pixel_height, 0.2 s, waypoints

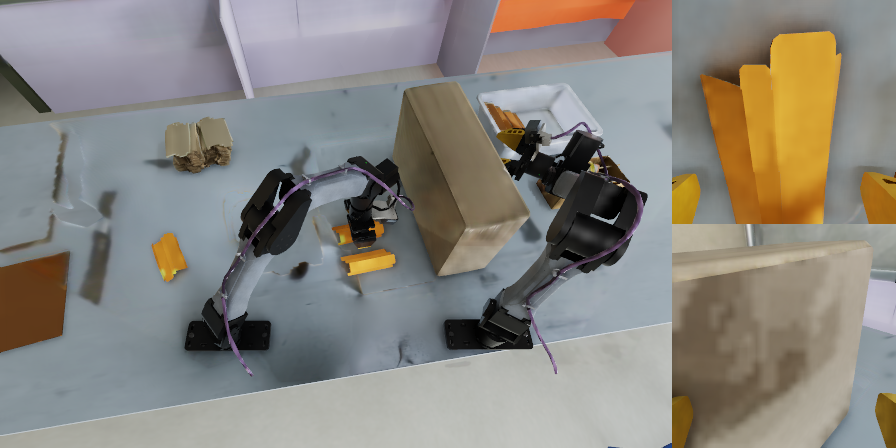R 388 673 602, -83 5 56, 56 3 83, 92. L 52 857 476, -1 100 0, 19 0 -98, 79. Camera 879, -1 87 50, 100 1 0

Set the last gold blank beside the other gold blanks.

R494148208500498501501 L344226054500491501501
